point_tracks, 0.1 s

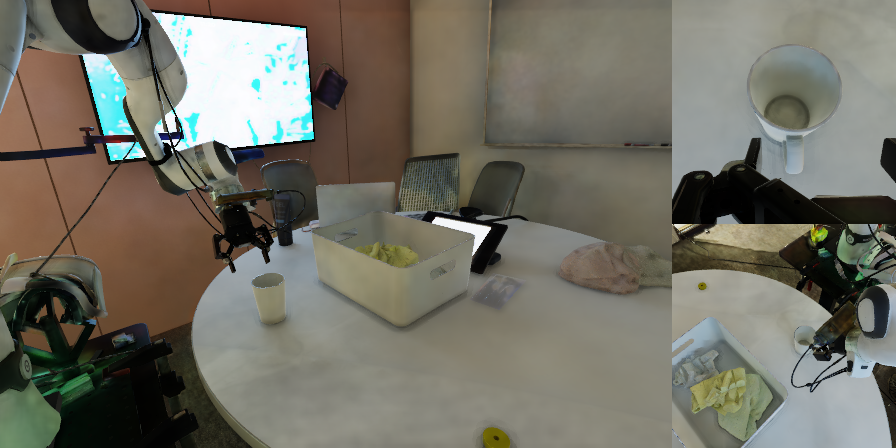R -214 112 845, 37 90 -23, -81 19 -55, 88. Camera 473, -6 -95 -30
0: (237.7, 225.4, 0.873)
1: (271.3, 262.4, 0.875)
2: (231.0, 273.6, 0.815)

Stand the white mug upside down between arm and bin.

0: (242.2, 224.0, 0.875)
1: (277.6, 258.9, 0.869)
2: (237.3, 271.2, 0.813)
